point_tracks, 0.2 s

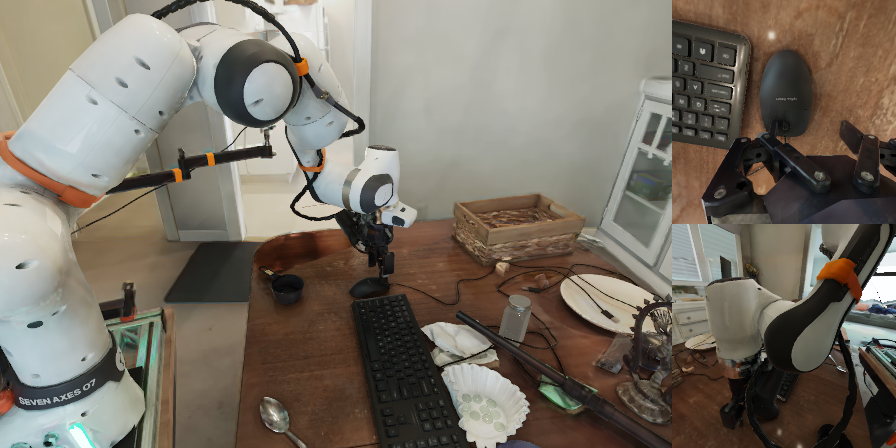R 111 133 1014, 2 89 46, -28 -44 85, 76. Camera 617, -2 -89 -46
0: (378.9, 234.3, 0.959)
1: (384.2, 283.8, 0.974)
2: (370.8, 264.2, 1.055)

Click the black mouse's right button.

0: (378.6, 235.7, 0.961)
1: (384.1, 285.0, 0.976)
2: (370.4, 265.1, 1.058)
